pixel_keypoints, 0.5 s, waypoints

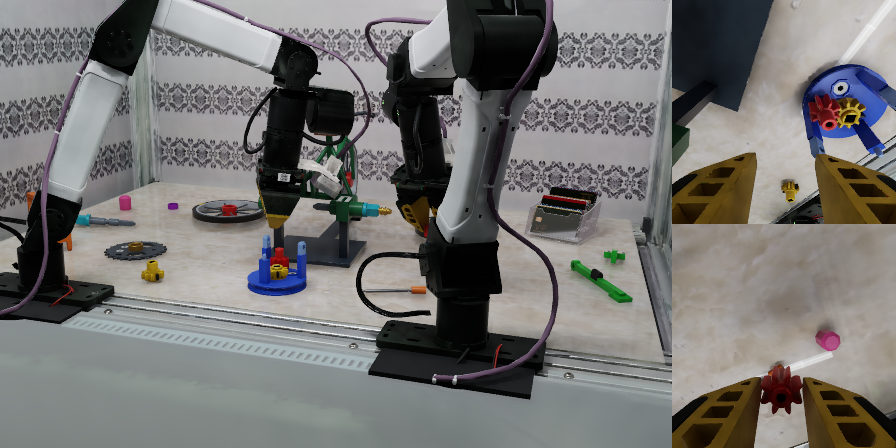R 144 3 1118, 18 88 43, 79 13 -60, 27. L -99 -11 1191, -15 95 26, 19 28 -94, 38. Camera 398, 1 -96 -27

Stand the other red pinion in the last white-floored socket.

R511376519497482515509481544 L395286529403402540384389532
